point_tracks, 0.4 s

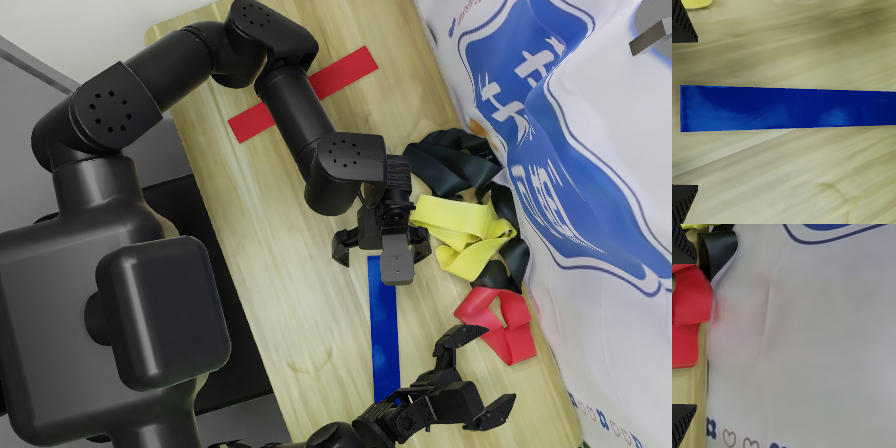R 274 221 1166, 77 -30 57, 38 92 -3, 108. L 77 68 1253, 2 43 90, -100 4 0, 108. Camera 1314, -1 -4 -100
0: (453.9, 390.1, 1.097)
1: (488.0, 322.5, 1.168)
2: (518.2, 395.0, 1.164)
10: (382.6, 234.0, 1.145)
11: (343.7, 264.2, 1.254)
12: (416.2, 261.1, 1.253)

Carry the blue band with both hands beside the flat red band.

10: (383.7, 237.5, 1.152)
11: (351.1, 266.9, 1.260)
12: (410.7, 264.5, 1.260)
